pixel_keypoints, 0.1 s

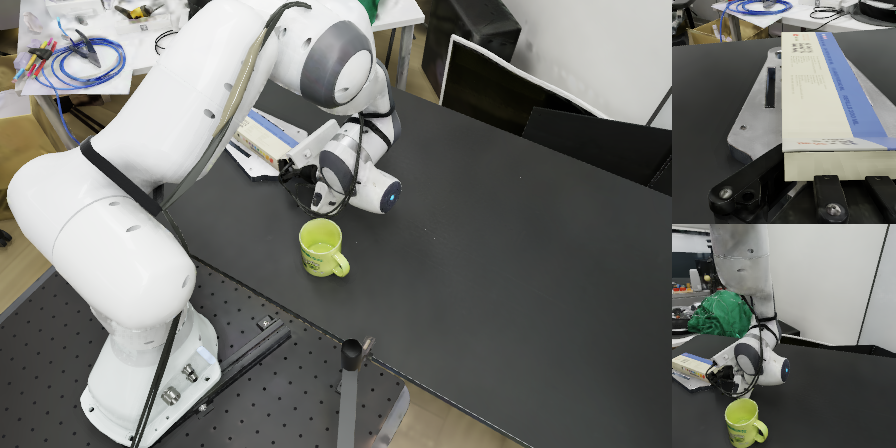R -128 -165 1280, -69 -33 65, 68 -60 42, 6. Camera 1010, 0 -56 -83

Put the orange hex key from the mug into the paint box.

R481417503444400505450393502
